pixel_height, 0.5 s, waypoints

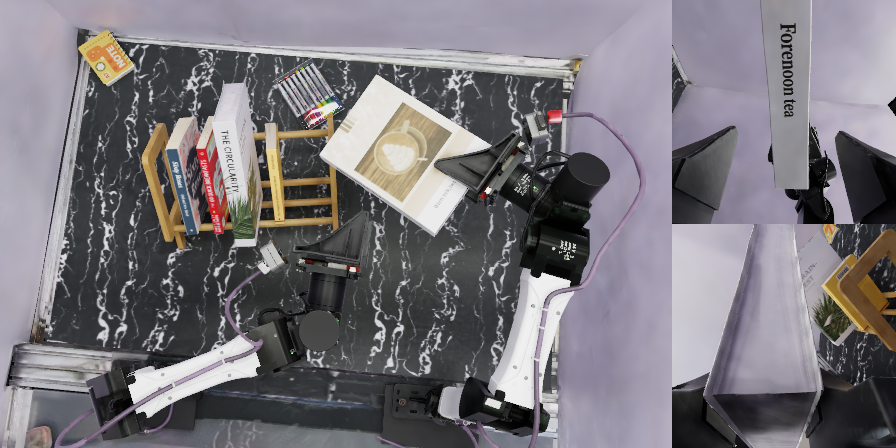R 166 834 197, -78 19 60, 22 97 -3, 42. L 35 859 113, 16 0 99, -13 -99 2, 86. Camera 1231, 0 99 13, 100 0 0

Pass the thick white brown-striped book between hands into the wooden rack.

R442166394495495505458 L365223375501501495501
